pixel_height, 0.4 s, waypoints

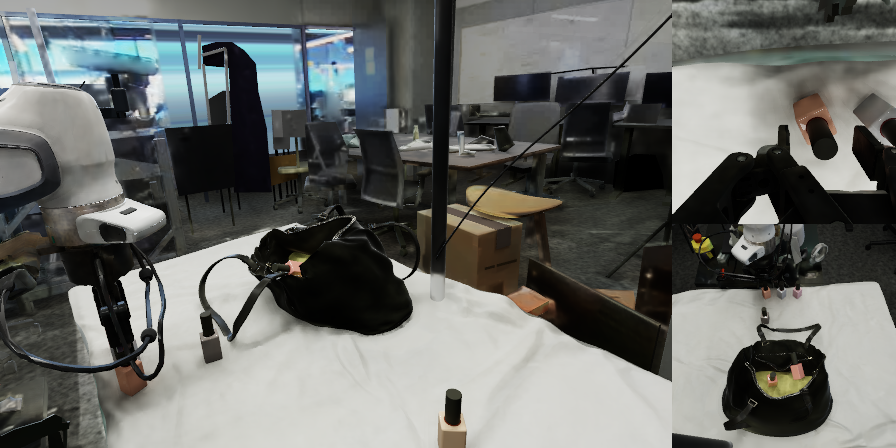R -314 324 464, 0 100 1, -55 0 83, 50. Camera 395, -2 32 95, 100 5 0

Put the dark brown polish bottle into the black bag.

R150306120500500500501
